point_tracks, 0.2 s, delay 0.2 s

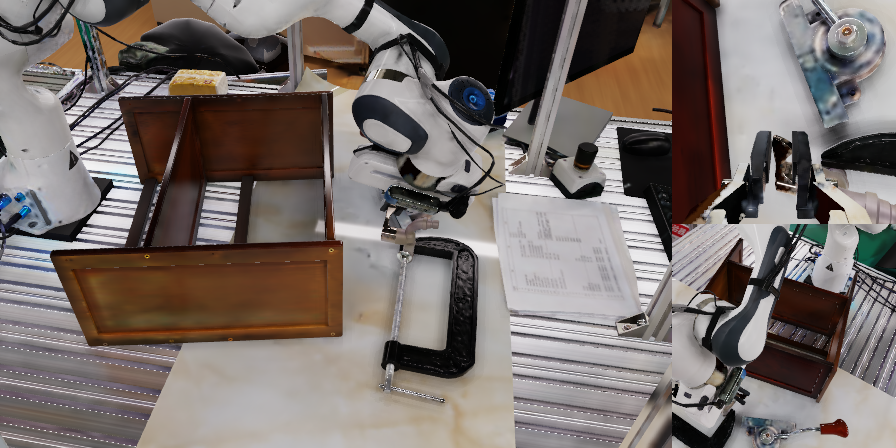R 98 -28 1070, -24 38 89, 95 28 14, 16. Camera 782, 0 -74 -67
0: (417.6, 176.5, 0.963)
1: (382.8, 204.8, 1.067)
2: (402.4, 210.8, 1.072)

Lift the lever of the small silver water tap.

0: (413.6, 208.4, 0.930)
1: (381.6, 209.6, 1.045)
2: (401.0, 212.7, 1.051)
